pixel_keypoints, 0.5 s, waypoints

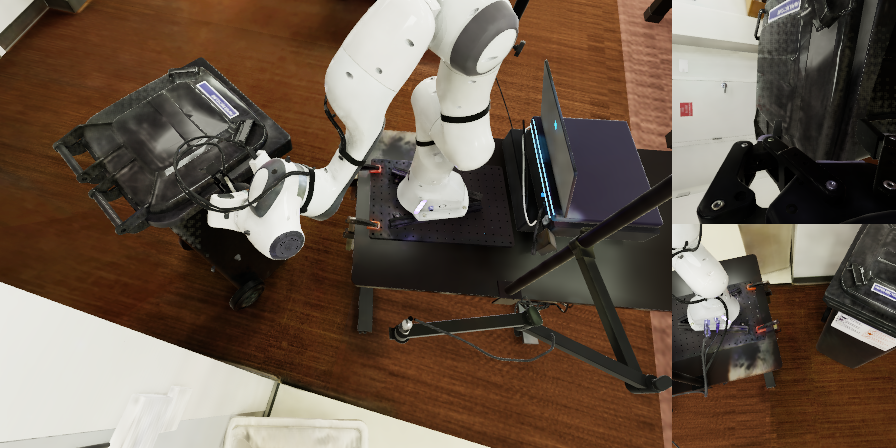R -285 -109 891, -58 -44 69, 37 61 70, 76. Camera 1058, 1 -44 -90

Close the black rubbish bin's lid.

done
